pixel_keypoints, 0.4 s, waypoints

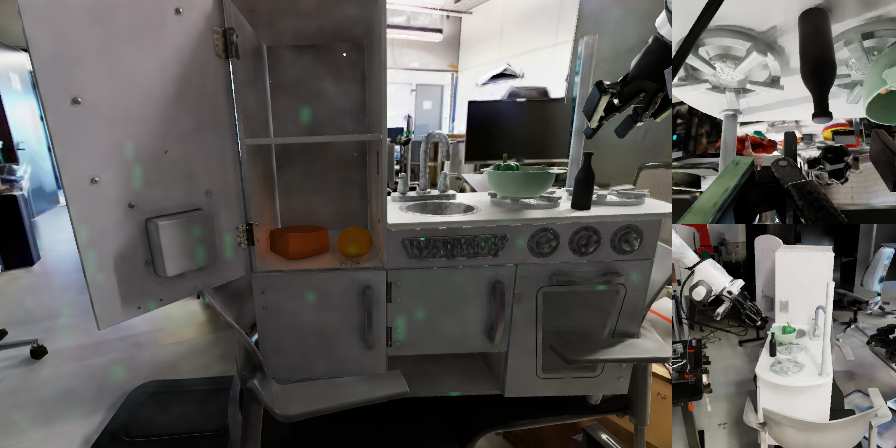R 466 -159 565, 4 51 86, -100 4 3, 51. Camera 145, -4 -97 -24

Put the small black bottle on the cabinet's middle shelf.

R793336607767410590726412590
